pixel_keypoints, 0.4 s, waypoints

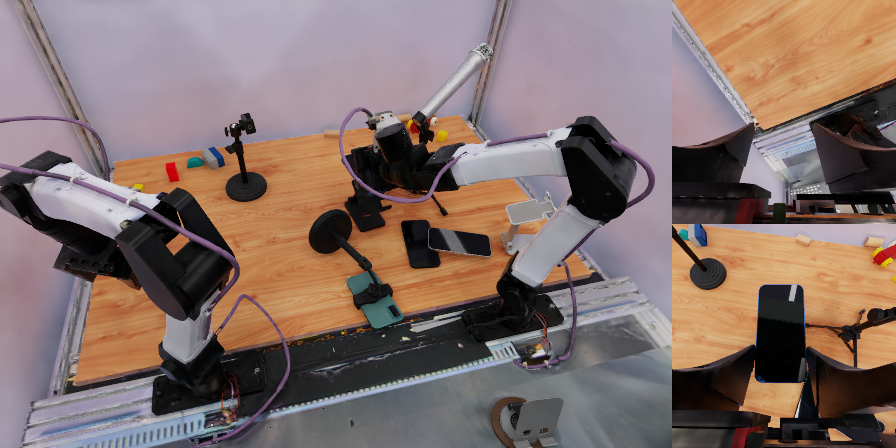R 84 -107 992, -35 -26 90, 92 -29 28, 71. L -391 93 770, 8 40 91, 98 14 -15, 85. Camera 779, 0 -71 -70

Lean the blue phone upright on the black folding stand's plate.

R562467526527437516546429505 L238543501308585500254571501
